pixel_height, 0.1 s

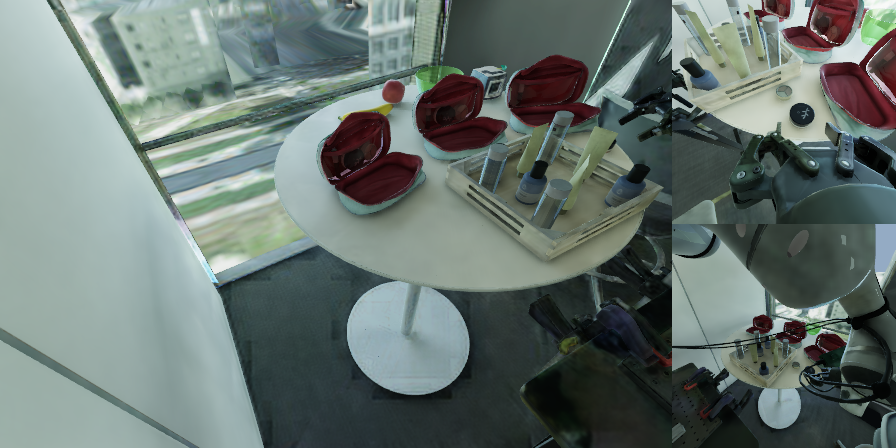R 694 447 731, -74 67 5, 7 0 100, 78. Camera 500, -5 70 71, 100 8 0

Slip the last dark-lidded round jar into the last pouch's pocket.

R629130053500500500499
